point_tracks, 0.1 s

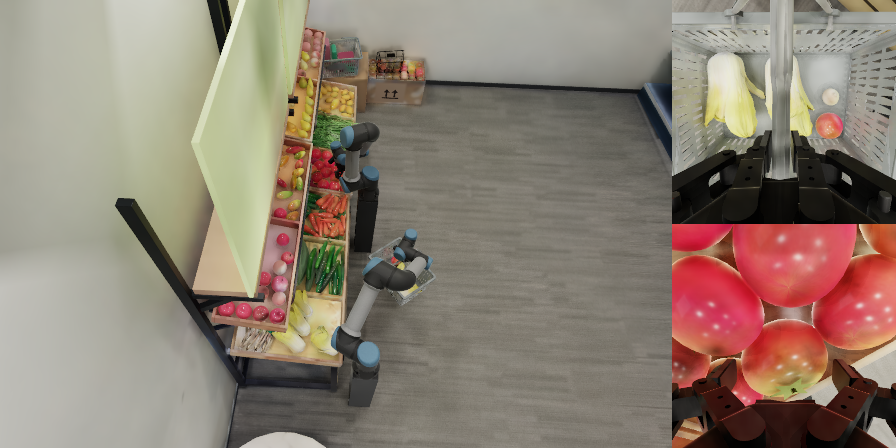R 64 -345 3135, 23 67 70, 66 -64 39, 85. L 438 223 2765, -1 57 82, -57 -68 46, 17. Camera 2679, 1 -56 -83
0: (341.0, 163.9, 3.050)
1: (340.1, 181.0, 3.114)
2: (349.4, 172.4, 3.155)
10: (406.9, 249.0, 2.666)
11: (402.3, 256.6, 2.773)
12: (406.0, 260.8, 2.756)

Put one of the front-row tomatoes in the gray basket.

0: (341.2, 164.5, 3.054)
1: (340.2, 181.5, 3.118)
2: (349.6, 172.9, 3.159)
10: (406.9, 249.0, 2.666)
11: (403.2, 257.5, 2.769)
12: (405.2, 259.8, 2.760)
